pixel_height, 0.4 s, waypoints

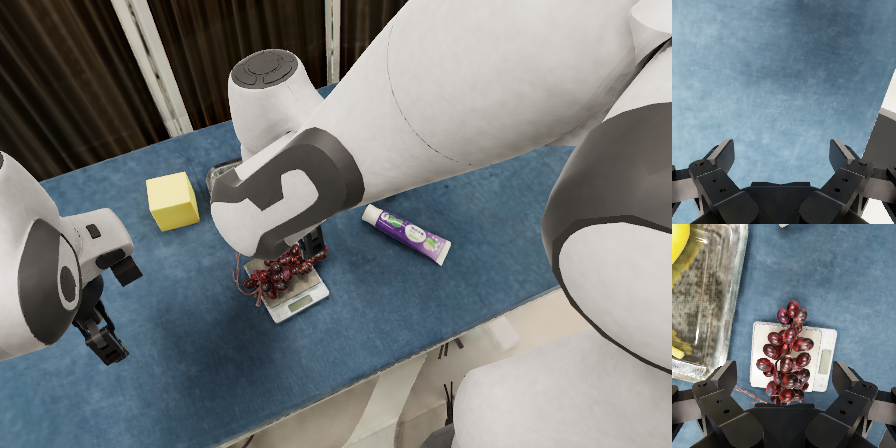R -72 684 403, 1 100 0, 60 0 -80, 85. L -314 664 241, 0 100 -5, 60 -4 -80, 85. Camera 802, 0 85 52, 100 0 0

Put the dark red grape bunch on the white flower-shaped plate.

R298257051500502500501 L107330138500500500500
